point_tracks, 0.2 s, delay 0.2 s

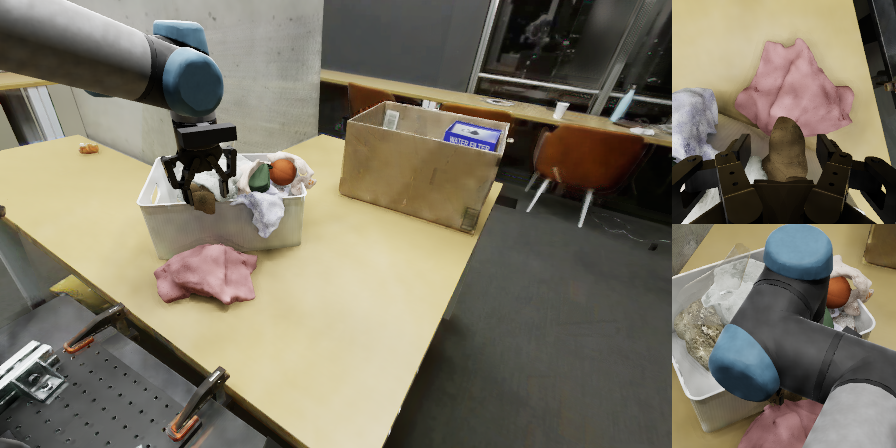R -265 -60 677, -7 84 54, -79 28 -54, 59. Camera 549, 7 -84 -54
0: (197.4, 137.1, 0.612)
1: (225.4, 190.1, 0.698)
2: (186.8, 199.2, 0.655)

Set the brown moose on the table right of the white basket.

0: (199.2, 148.3, 0.624)
1: (217.3, 201.5, 0.699)
2: (198.5, 206.2, 0.678)
